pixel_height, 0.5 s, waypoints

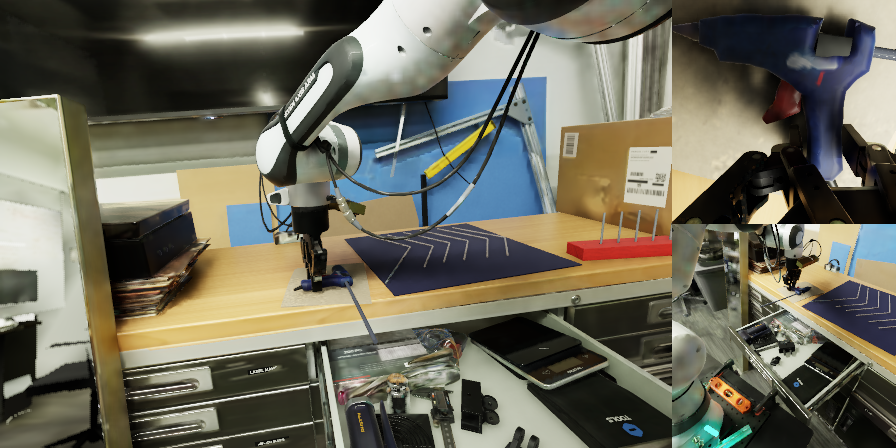R -65 276 647, -2 100 -2, 31 -2 -95, 31. Camera 298, -2 23 97, 100 7 0

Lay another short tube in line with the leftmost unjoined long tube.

R315284016502501498519
